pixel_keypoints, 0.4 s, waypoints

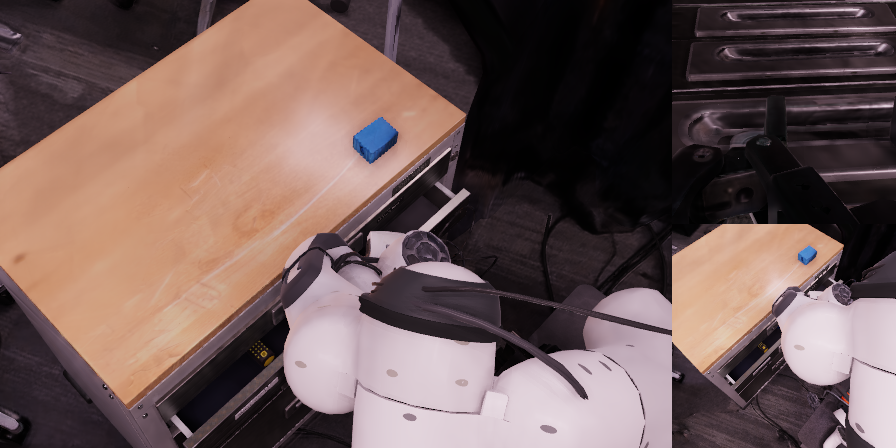R 33 157 1373, -24 34 91, -71 58 -41, 46. Camera 1088, 0 -53 -85

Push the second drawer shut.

R519584521513586520484626521
